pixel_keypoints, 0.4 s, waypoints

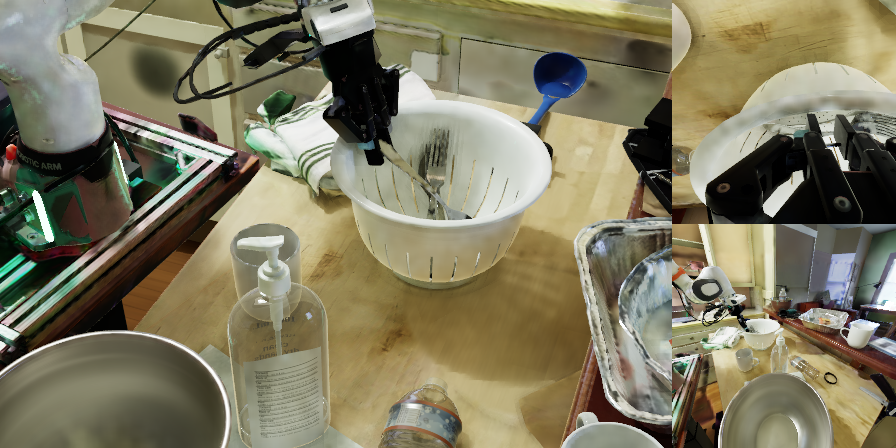R 54 -91 1290, 29 86 42, 58 -51 64, 20. Camera 873, -2 -78 -62

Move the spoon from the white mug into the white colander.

R524267503535418497565380510
